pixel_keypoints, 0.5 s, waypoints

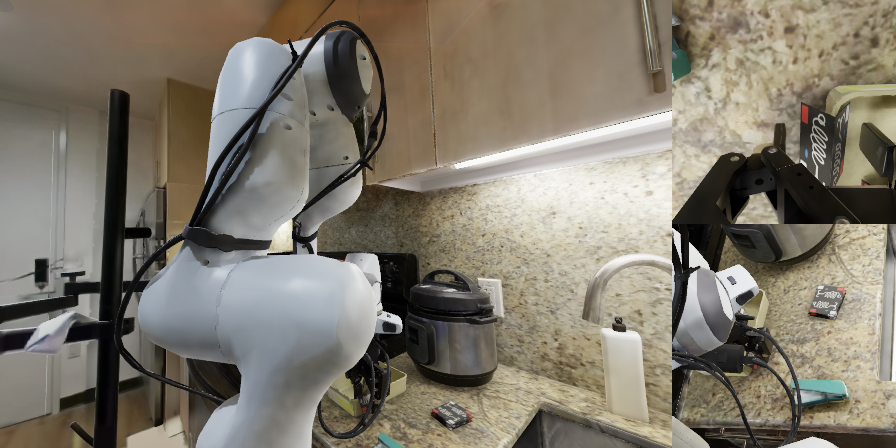R 71 414 625, 3 100 -6, -57 7 82, 55. Camera 404, -4 -100 6

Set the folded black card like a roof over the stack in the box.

R527660501546753486516727514
